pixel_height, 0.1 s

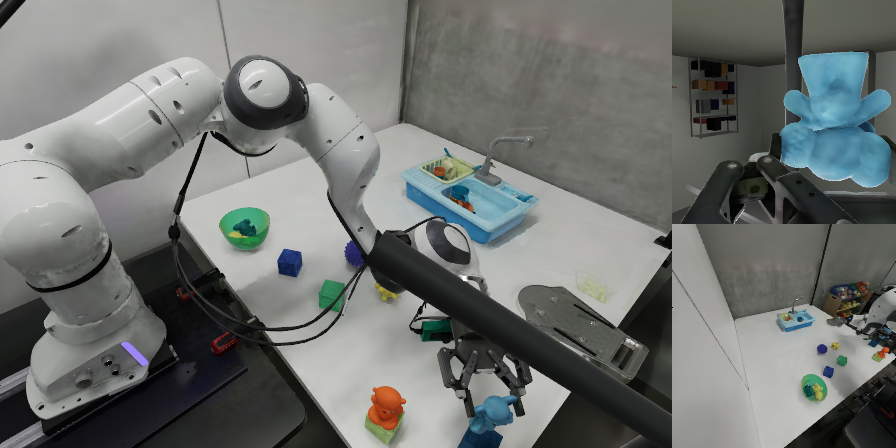R 248 573 242, 2 25 -97, 100 -2 1, 73. Camera 752, 0 63 78, 100 0 0

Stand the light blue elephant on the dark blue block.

R503414163494498496460
